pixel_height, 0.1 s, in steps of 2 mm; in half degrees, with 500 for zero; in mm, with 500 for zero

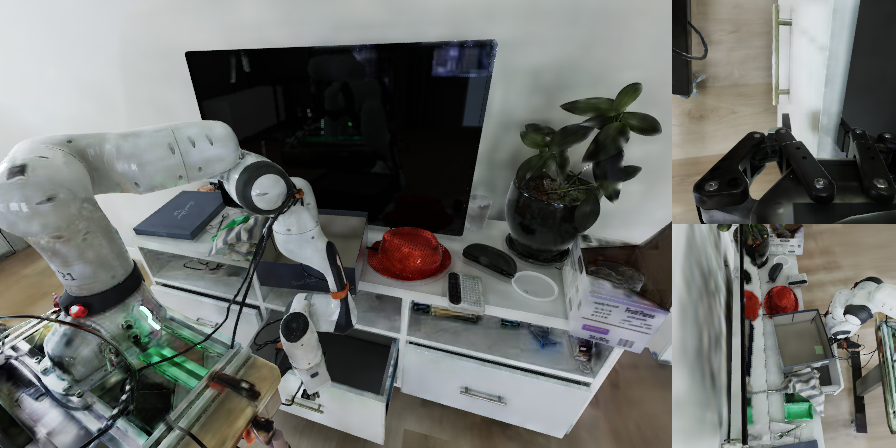R -116 947 559, 6 99 16, 33 -17 93, 44. Camera 1190, -4 55 84, 100 7 0

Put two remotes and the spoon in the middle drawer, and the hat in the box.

R319386123501501500501
